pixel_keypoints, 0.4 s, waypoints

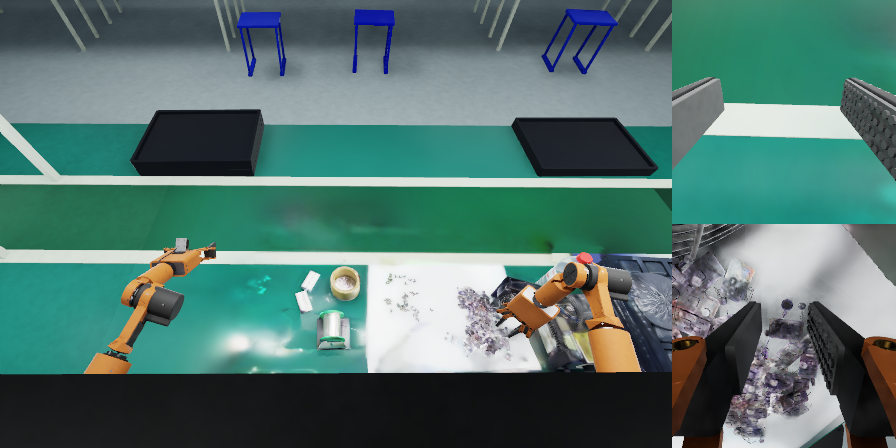R 484 295 908, 1 59 81, 64 62 -45, 31. L -397 64 941, -1 -22 98, 100 -1 0, 72. Base. Camera 925, 0 -59 -81

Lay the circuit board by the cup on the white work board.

R688632503659643505678668501 L347552500382532500350533500 B499500500
